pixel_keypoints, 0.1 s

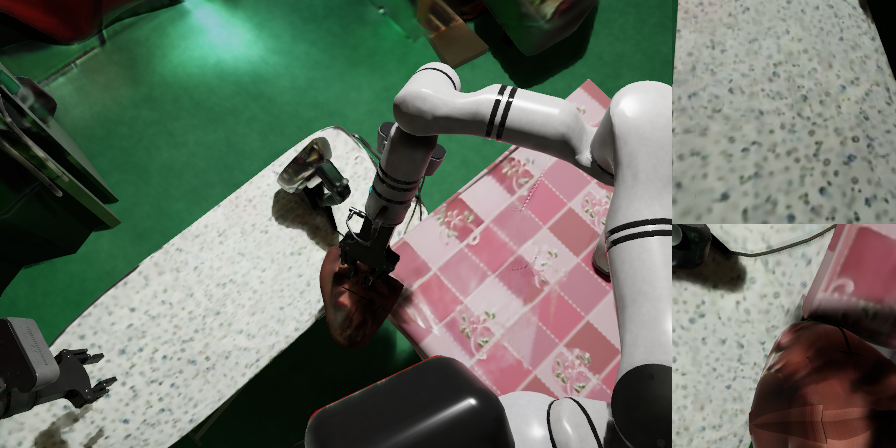R 38 76 833, -21 69 70, 89 44 -16, 25. L -374 232 862, 35 6 94, 57 78 -26, 39. Camera 1038, 0 -32 -95

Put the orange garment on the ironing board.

R537498502508571500520581505 L200743500273741501258697499
